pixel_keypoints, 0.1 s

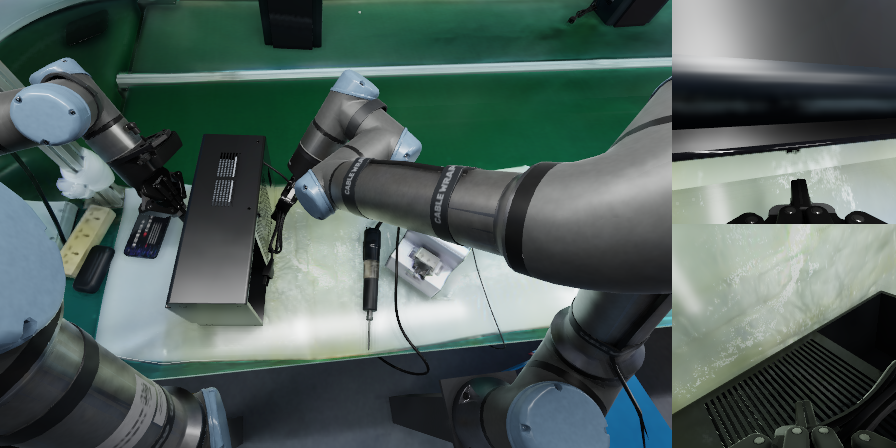R -126 -18 735, -53 71 46, -12 47 -87, 1. L -314 -12 716, 41 72 56, -14 66 -74, 1. Camera 753, 5 -45 -89

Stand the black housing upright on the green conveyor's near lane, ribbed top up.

R466422500440484497439489504 L313423501353494504356488498
